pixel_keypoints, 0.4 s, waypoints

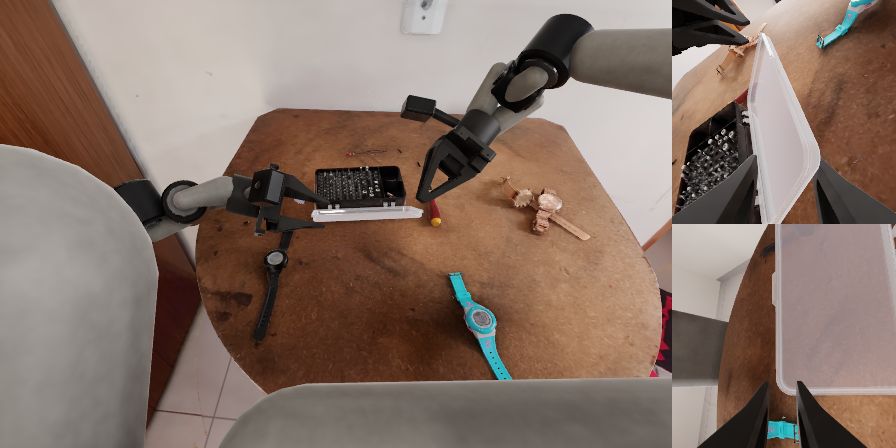R 132 -43 490, -62 78 2, -1 -4 100, 17. L -26 -16 514, 94 21 26, -17 97 -16, 35. Base. Camera 443, -2 -68 -73

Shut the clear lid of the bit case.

R667355499620449504612451494 L403448490481496486485451500 B500500500
